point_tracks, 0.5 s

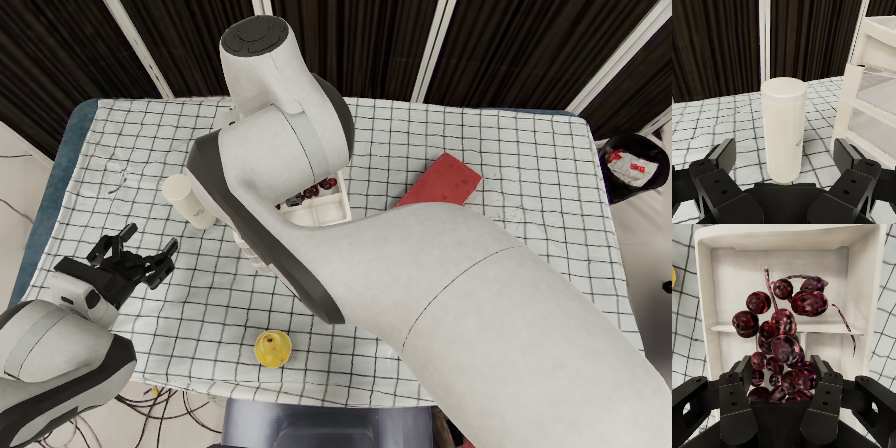R -79 -70 687, 1 36 93, -20 -91 36, 50. L -357 22 748, 33 -71 62, 94 32 -14, 85. Camera 861, -1 -36 -93
0: (282.7, 148.3, 0.575)
1: (294.9, 202.3, 0.674)
2: (288.8, 168.2, 0.699)
10: (110.8, 284.7, 0.674)
11: (177.2, 243.8, 0.741)
12: (130.4, 226.6, 0.755)

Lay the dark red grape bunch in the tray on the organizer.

0: (283.3, 148.9, 0.575)
1: (296.5, 208.9, 0.670)
2: (288.2, 163.1, 0.703)
10: (110.8, 284.6, 0.674)
11: (177.3, 243.8, 0.741)
12: (130.4, 226.5, 0.756)
